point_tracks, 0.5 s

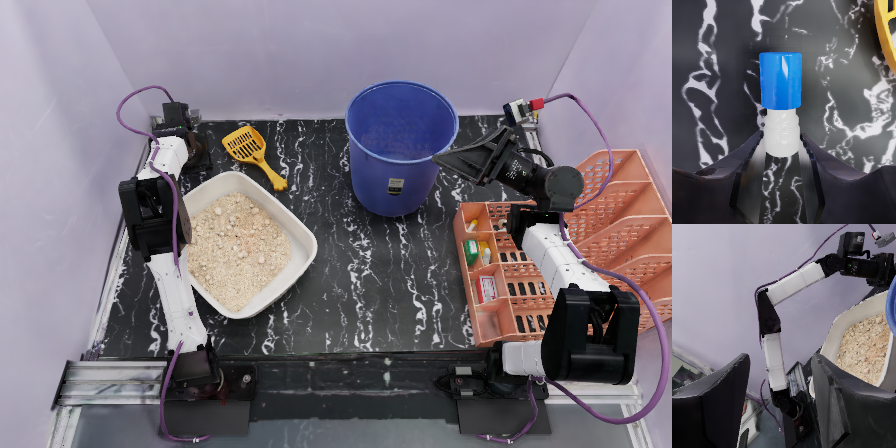R 187 -119 761, -88 -48 1, 9 -14 99, 46. L -359 -147 1179, -5 -2 100, 99 -16 5, 23. Camera 972, -1 -51 -86
0: (503.2, 188.7, 0.760)
1: (445.8, 155.8, 0.729)
2: (439.9, 156.3, 0.794)
10: (191.1, 164.5, 1.059)
11: (211.2, 168.4, 1.180)
12: (195.5, 170.9, 1.178)

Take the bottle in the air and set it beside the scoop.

0: (503.2, 188.7, 0.760)
1: (445.8, 155.8, 0.728)
2: (439.9, 156.2, 0.794)
10: (190.9, 169.7, 1.067)
11: (206.0, 175.6, 1.188)
12: (198.6, 176.6, 1.186)
